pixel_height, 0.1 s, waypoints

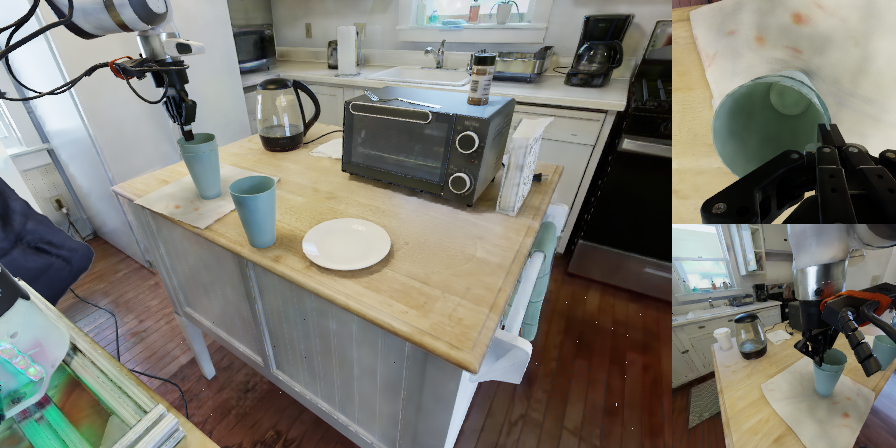R -374 249 829, 7 99 -8, -75 10 66, 3. Camera 404, -2 53 85, 100 4 0

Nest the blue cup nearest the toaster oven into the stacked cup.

R191138149499499498537
